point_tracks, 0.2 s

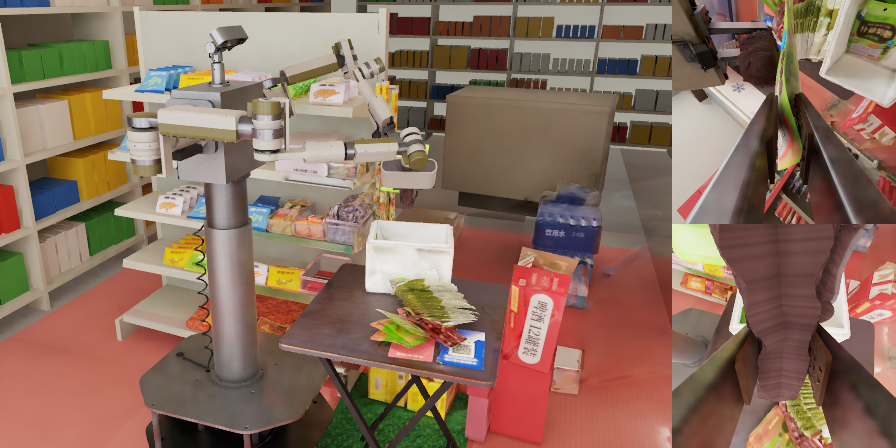R 212 -78 1844, 7 49 87, 99 2 -10, 27. L 201 -232 1937, 43 85 -31, 8 30 95, 10. Camera 909, 0 -94 -34
0: (408.4, 175.0, 1.740)
1: (399.4, 197.5, 1.846)
2: (415.1, 197.8, 1.841)
10: (382.8, 119.2, 1.974)
11: (400.3, 151.7, 1.951)
12: (400.5, 147.7, 1.923)

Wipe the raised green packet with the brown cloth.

0: (410.2, 177.9, 1.738)
1: (401.9, 200.5, 1.844)
2: (415.9, 200.8, 1.840)
10: (382.9, 119.2, 1.974)
11: (400.5, 151.4, 1.949)
12: (400.6, 148.0, 1.925)
